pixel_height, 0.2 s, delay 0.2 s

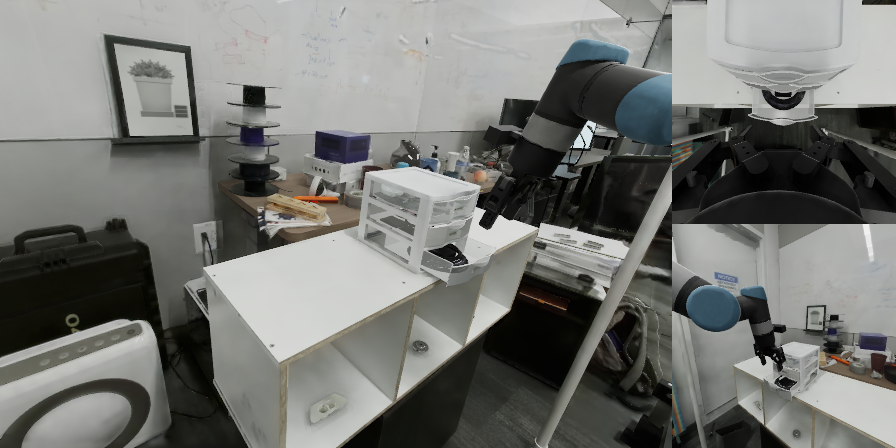R 326 212 576, -15 97 17, 77 0 63, 85. Camera 653, 3 39 92, 100 -8 0

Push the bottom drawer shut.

R499232419510500507501
